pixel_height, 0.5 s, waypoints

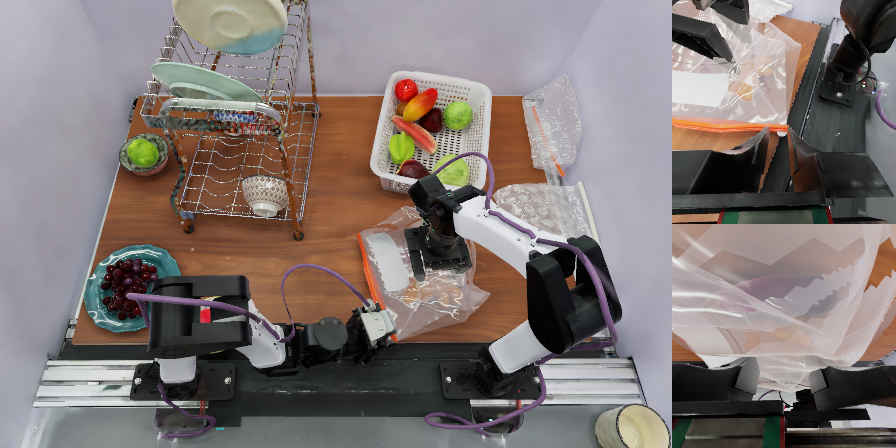R 221 896 380, 5 100 7, 99 -6 14, 63. L 112 913 257, 89 31 33, 35 -2 -93, 27. Camera 954, 1 87 49, 100 -1 0

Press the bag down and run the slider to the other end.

R434276052499500501499 L388334046503503491501
